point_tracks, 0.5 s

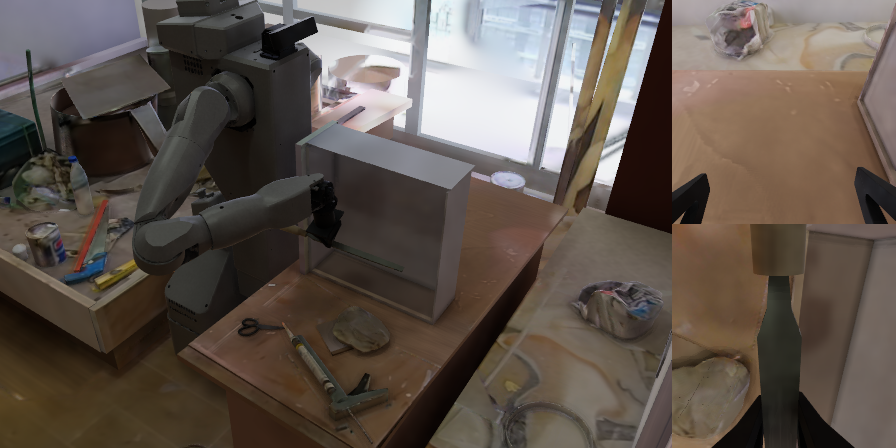R -20 51 1835, 12 66 74, 48 -69 54, 19. L 269 -11 2083, 76 61 -22, -57 47 -68, 89. Camera 1299, 0 -83 -56
0: (323.6, 213.6, 1.746)
1: (325.8, 246.8, 1.825)
2: (332.4, 237.1, 1.846)
10: (390.2, 198.3, 2.110)
11: (411.0, 228.5, 2.046)
12: (427.2, 212.8, 2.120)

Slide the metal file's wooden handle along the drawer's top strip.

0: (318.9, 175.6, 1.644)
1: (326.0, 208.2, 1.731)
2: (329.9, 202.9, 1.740)
10: (389.8, 197.8, 2.109)
11: (410.3, 227.9, 2.044)
12: (426.9, 212.4, 2.118)
